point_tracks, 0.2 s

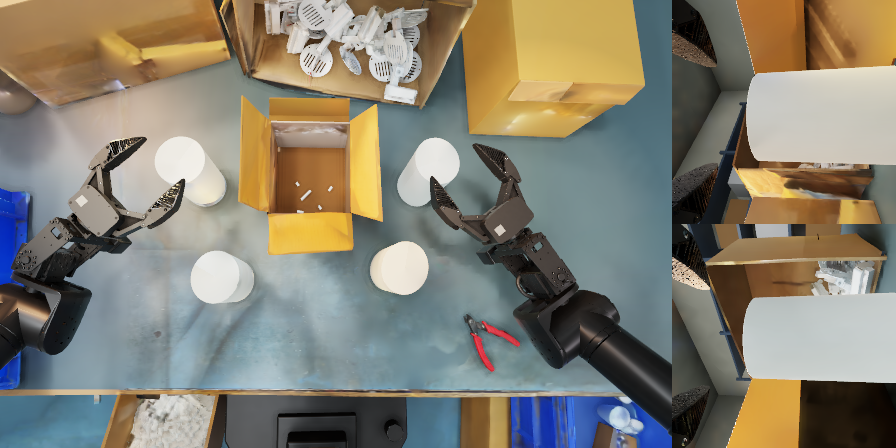R 194 -113 680, -61 -79 6, -79 60 -14, 92. L -277 -113 660, 72 -69 10, -69 -72 8, 92. Camera 871, 5 -16 -99
0: (494.6, 213.4, 0.673)
1: (474.8, 138.7, 0.687)
2: (425.2, 176.5, 0.672)
10: (111.7, 205.3, 0.648)
11: (145.6, 131.8, 0.664)
12: (190.8, 179.7, 0.656)

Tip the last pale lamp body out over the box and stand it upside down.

0: (494.7, 213.3, 0.673)
1: (474.9, 138.6, 0.687)
2: (425.1, 176.6, 0.672)
10: (109.1, 206.5, 0.648)
11: (143.2, 133.0, 0.664)
12: (188.3, 180.9, 0.655)
